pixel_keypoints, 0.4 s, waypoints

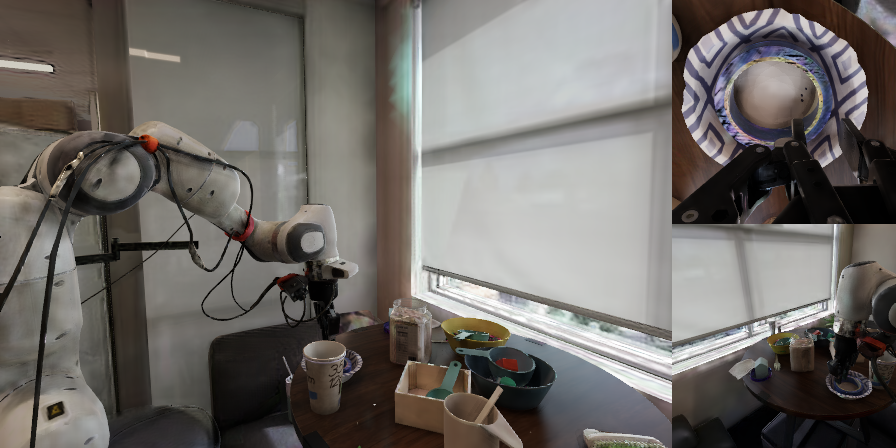R -17 296 843, 10 99 8, -34 -4 94, 32. Camera 423, -1 -100 -7

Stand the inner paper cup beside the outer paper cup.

R487568404496650401484638410
